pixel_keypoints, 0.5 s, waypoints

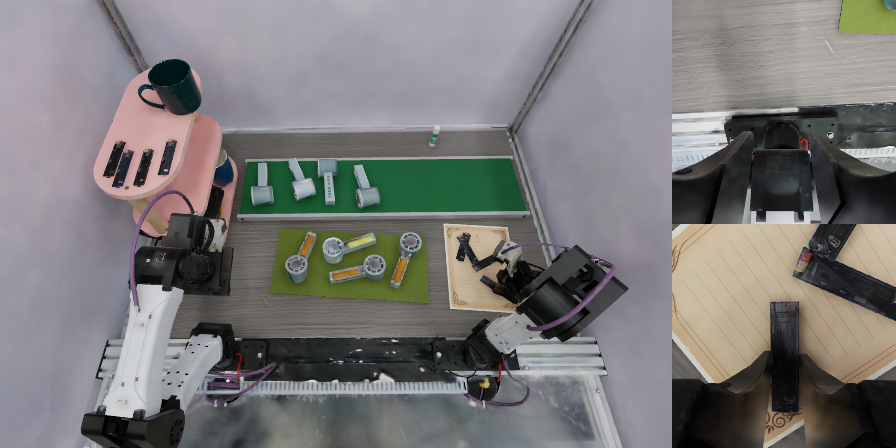R 434 165 986, -48 0 87, 65 -67 36, 22. L -268 142 822, 4 17 98, 100 3 -4, 46. Camera 966, -2 -49 -87

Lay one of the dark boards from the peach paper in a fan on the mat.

R712571442662576449667564446 L359594500395595500366594500
